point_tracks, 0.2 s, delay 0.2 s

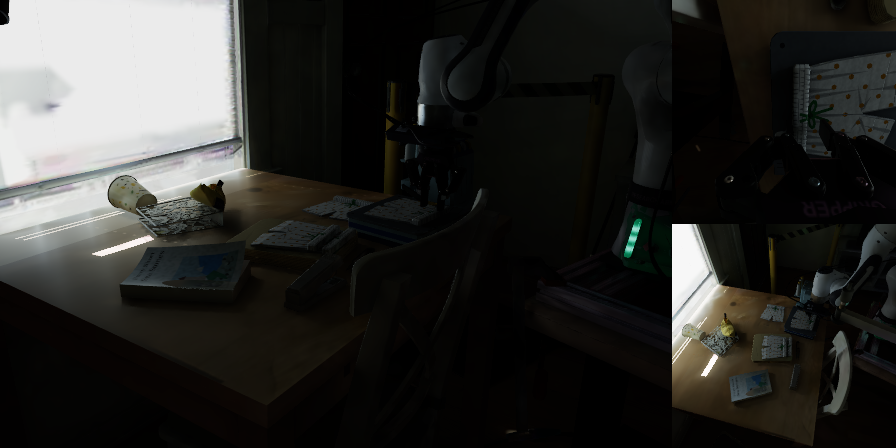R 209 -44 1261, -1 94 34, -75 -23 62, 38. Camera 449, 0 -95 -33
0: (435.9, 149.2, 1.220)
1: (444.0, 206.4, 1.243)
2: (421.1, 200.8, 1.279)

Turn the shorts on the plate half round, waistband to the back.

0: (441.6, 136.6, 1.222)
1: (450.0, 194.0, 1.244)
2: (427.0, 189.2, 1.280)
